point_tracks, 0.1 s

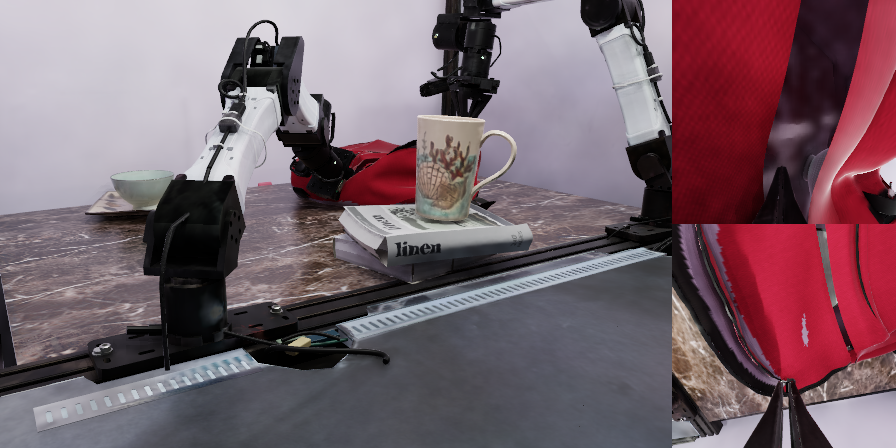R 268 -208 1225, -11 97 22, -31 -24 92, 8. L 25 -69 1241, 42 41 81, 45 -87 20, 0. Camera 269, -1 -97 -25
0: (476.0, 62.2, 1.199)
1: (470.0, 122.9, 1.212)
2: (463.0, 121.8, 1.237)
10: (322.8, 162.5, 1.144)
11: (350.4, 186.6, 1.243)
12: (346.1, 194.9, 1.239)

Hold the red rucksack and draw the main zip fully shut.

0: (473.4, 62.3, 1.187)
1: (466.4, 123.4, 1.200)
2: (461.2, 122.8, 1.218)
10: (324.0, 166.7, 1.142)
11: (351.9, 192.6, 1.239)
12: (347.6, 200.8, 1.234)
